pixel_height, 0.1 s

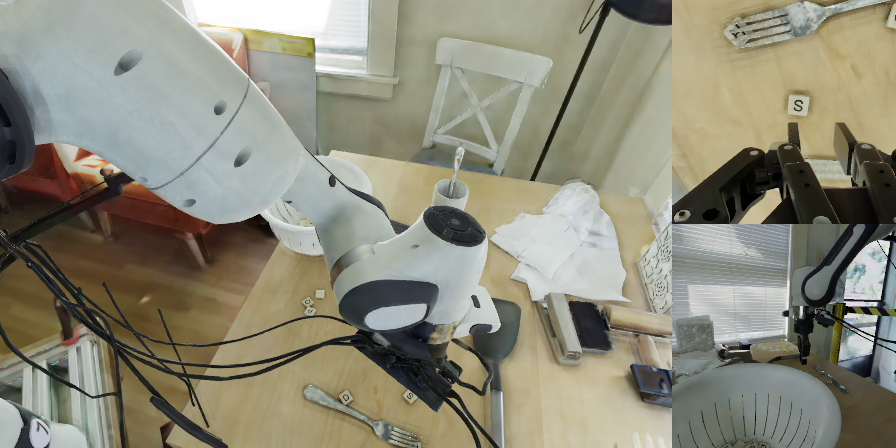R 115 626 279, -1 100 -3, -75 1 66, 30. Camera 688, -2 70 72, 100 2 0

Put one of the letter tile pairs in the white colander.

R414377061503506499499
